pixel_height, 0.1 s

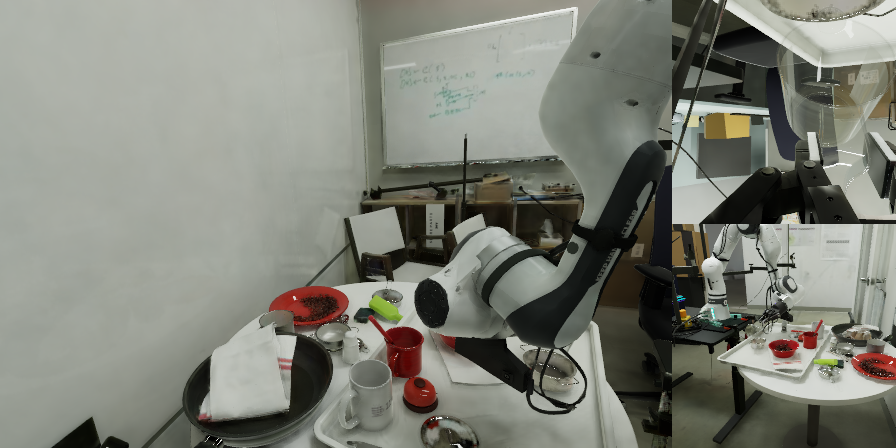R 387 370 583, 79 39 47, -51 -1 86, 28. Camera 527, -2 24 97, 100 7 0

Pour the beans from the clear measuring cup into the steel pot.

R544319156498503498473
